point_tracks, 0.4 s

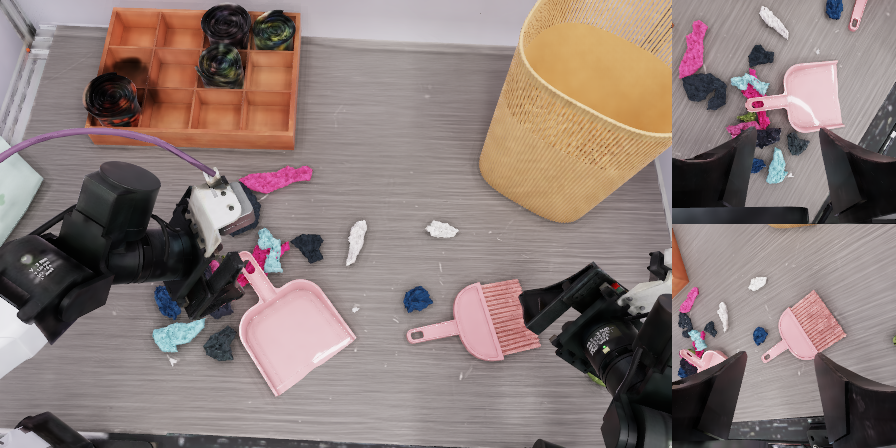R 266 105 705, -2 -45 89, 80 52 29, 71. L -134 54 717, 67 -1 74, 49 76 -43, 64. Camera 863, 2 -40 -92
0: (594.1, 377.6, 0.599)
1: (526.5, 291.8, 0.692)
2: (577.9, 327.4, 0.719)
10: (139.4, 274.8, 0.627)
11: (242.3, 295.3, 0.699)
12: (214.8, 241.3, 0.735)

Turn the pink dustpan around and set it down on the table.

0: (616.7, 393.2, 0.618)
1: (567.5, 326.7, 0.735)
2: (621.4, 369.6, 0.730)
10: (167.1, 247.9, 0.636)
11: (227.6, 300.1, 0.728)
12: (237.1, 243.2, 0.747)
